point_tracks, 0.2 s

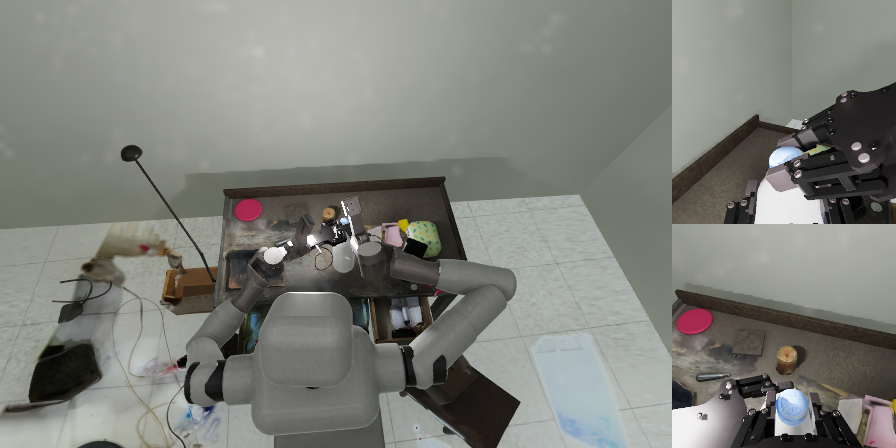R 29 -7 1105, -27 -40 88, 95 -27 17, 30. L 25 13 1137, 86 -38 34, 50 73 -46, 54. Camera 1270, -1 -53 -85
0: (356.3, 237.8, 1.000)
1: (337.6, 223.9, 1.101)
2: (352.0, 219.9, 1.110)
10: (312.3, 241.7, 1.097)
11: (349.0, 235.8, 1.121)
12: (338.0, 219.8, 1.154)

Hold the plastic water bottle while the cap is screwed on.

0: (356.4, 237.8, 1.000)
1: (339.9, 223.3, 1.103)
2: (349.7, 220.5, 1.108)
10: (312.3, 241.7, 1.097)
11: (346.0, 231.4, 1.130)
12: (340.9, 224.0, 1.145)
